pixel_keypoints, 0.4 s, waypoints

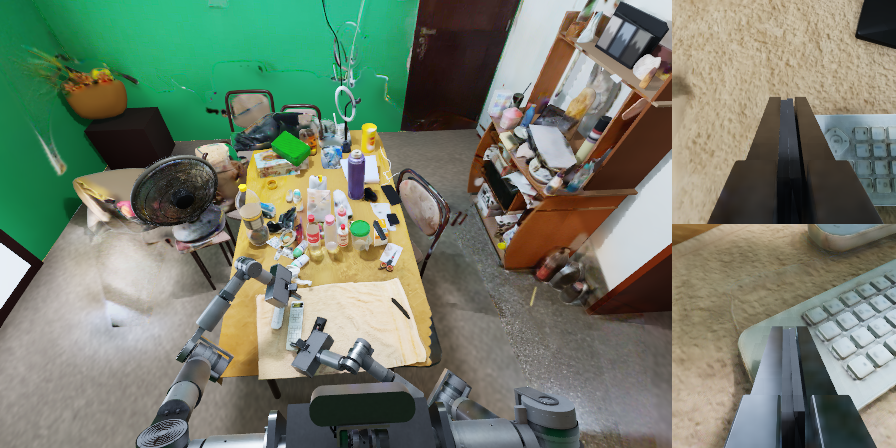R -164 470 1226, -71 4 71, 52 -65 56, 0. L -156 303 1309, 59 53 61, -3 77 -64, 0. Camera 1266, -2 -66 -75

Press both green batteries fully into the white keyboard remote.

L452594500462620507463614508
